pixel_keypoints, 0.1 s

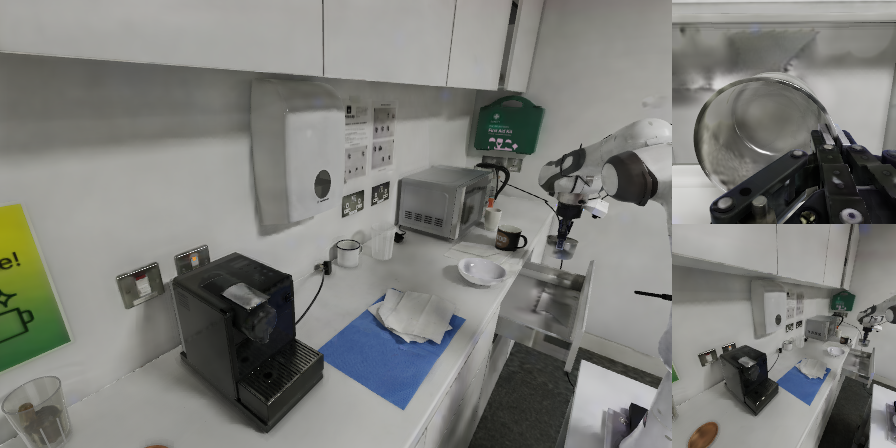R 820 79 1188, 0 94 34, -64 26 -72, 4. Camera 600, 0 -93 -36

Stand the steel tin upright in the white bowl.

R725481476717526475717529482
